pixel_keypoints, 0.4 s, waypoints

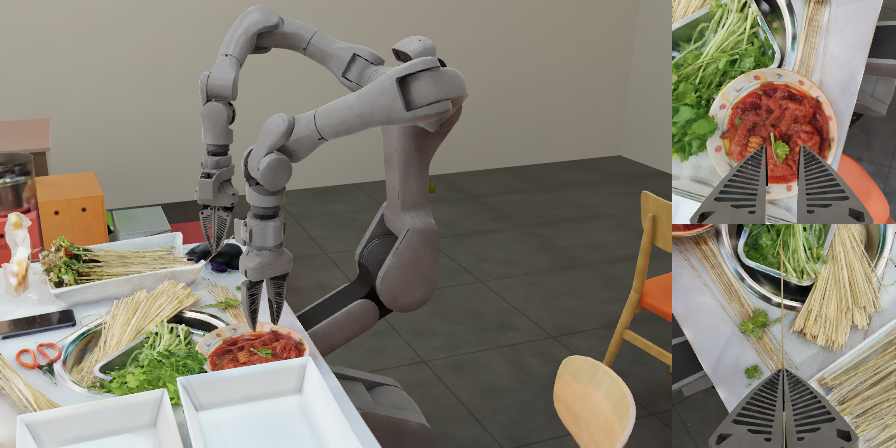R -302 61 1905, -6 96 26, -99 -9 11, 0. L -148 197 1557, -5 91 41, 82 -19 54, 41. Base. Camera 831, 0 -94 -34

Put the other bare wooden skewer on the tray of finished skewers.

R359457509360527506353525508 L422553527436623527407635526 B500500500
